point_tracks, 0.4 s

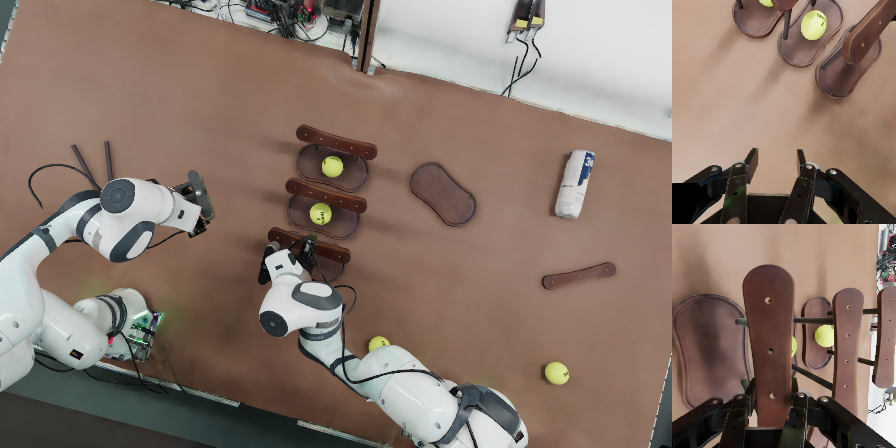R -69 58 1239, 19 -45 88, 25 -84 -48, 37. L -364 -25 1184, 16 7 98, 37 92 -13, 46. Camera 1436, 1 -6 -100
0: (300.9, 267.0, 1.134)
1: (309.5, 252.7, 1.253)
2: (314.1, 236.3, 1.225)
10: (178.9, 209.9, 1.066)
11: (205.9, 225.8, 1.179)
12: (197.9, 203.5, 1.188)

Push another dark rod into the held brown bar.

0: (300.0, 266.0, 1.155)
1: (309.8, 246.6, 1.265)
2: (311.4, 240.9, 1.255)
10: (178.9, 209.9, 1.066)
11: (205.9, 225.6, 1.179)
12: (197.9, 203.5, 1.188)
